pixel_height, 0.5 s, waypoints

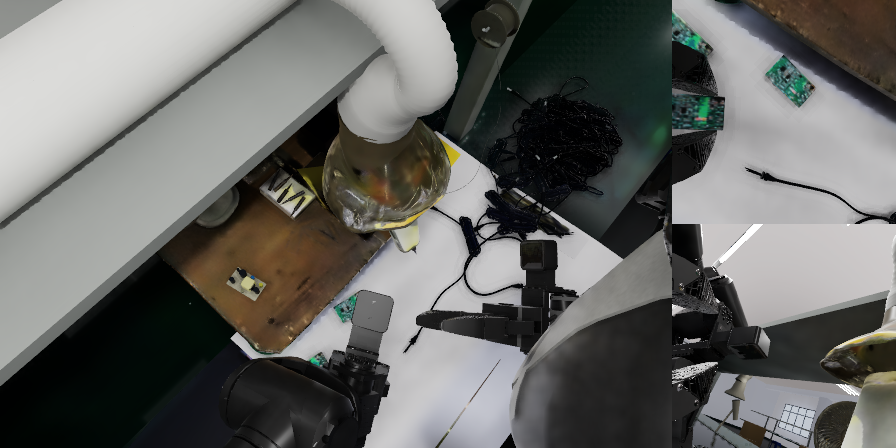R 129 635 131, -90 -44 -8, -44 85 29, 48. L 41 811 105, 12 94 32, 96 -2 -28, 33. Camera 855, 0 92 40, 100 0 0

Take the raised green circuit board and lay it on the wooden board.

R433323220500500500501 L360354134536474460467
